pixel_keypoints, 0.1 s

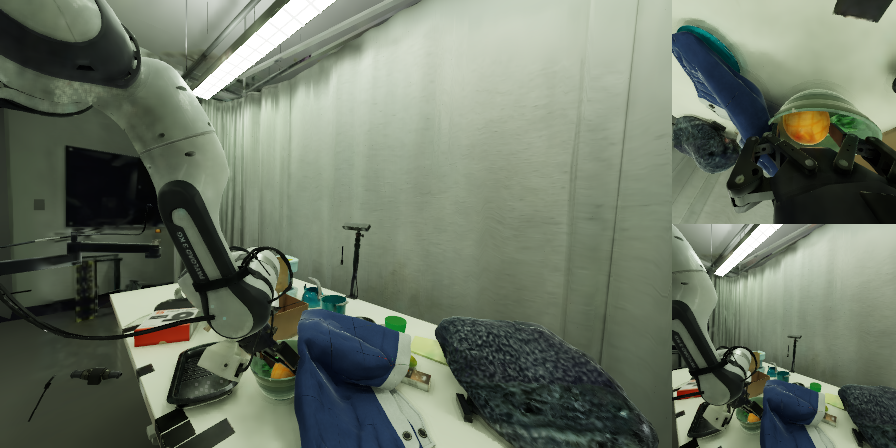R -124 358 578, 44 81 38, -79 15 60, 88. Camera 456, 3 -100 -4

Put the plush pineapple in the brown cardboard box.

R427680519467732524440716515
